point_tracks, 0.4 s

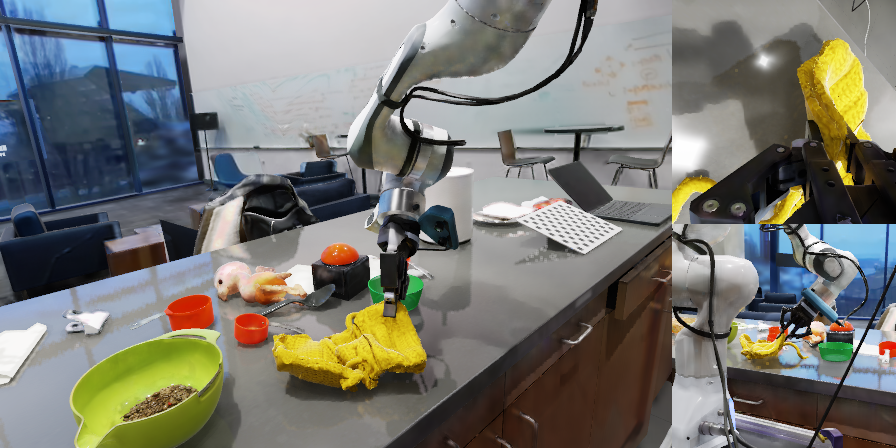R 94 148 675, -15 90 -42, -33 -45 -83, 18. Camera 404, -6 -96 -26
0: (397.9, 246.4, 0.725)
1: (394.1, 314.7, 0.691)
2: (389.2, 308.8, 0.659)

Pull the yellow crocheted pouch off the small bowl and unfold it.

0: (409.6, 255.7, 0.734)
1: (402.2, 321.8, 0.692)
2: (400.5, 318.7, 0.675)
